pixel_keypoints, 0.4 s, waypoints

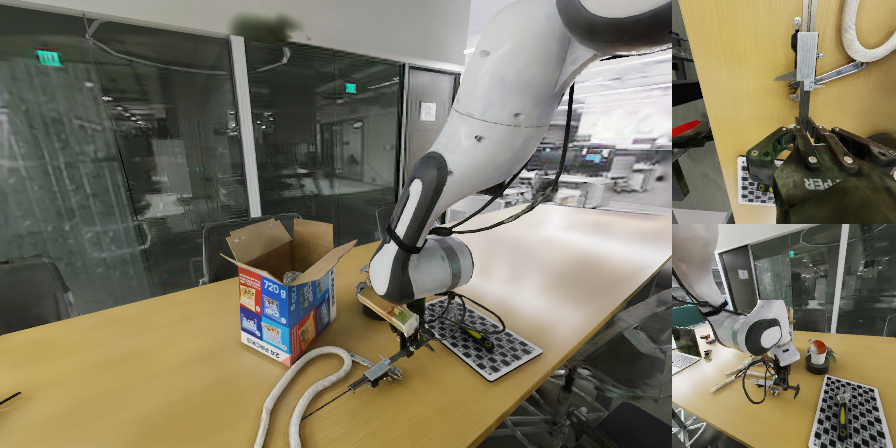R 170 301 651, 4 95 31, -56 -24 80, 17. Camera 531, -3 -96 -29

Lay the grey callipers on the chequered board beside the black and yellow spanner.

R601584604600645619592642586
